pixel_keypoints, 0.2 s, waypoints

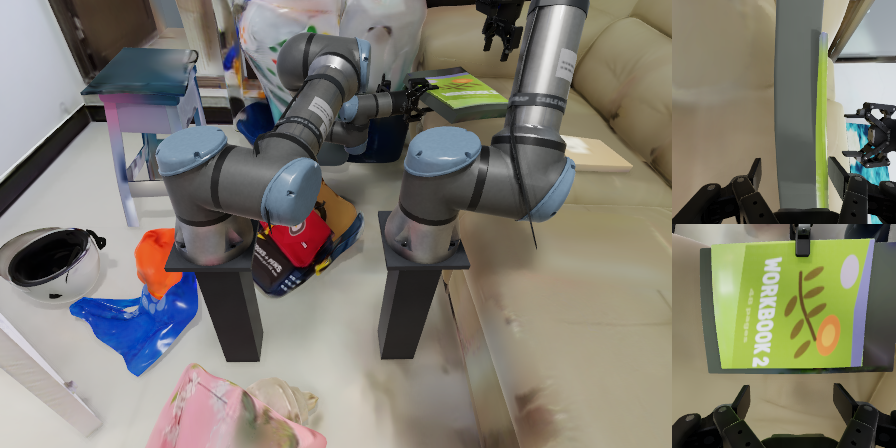R 500 -530 1212, -2 72 69, -30 -66 69, 88. L 327 -418 1275, 95 -19 23, 2 -72 -69, 74. Camera 589, 2 -73 -69

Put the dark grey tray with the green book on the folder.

R669188500 L565319500599301511596324489
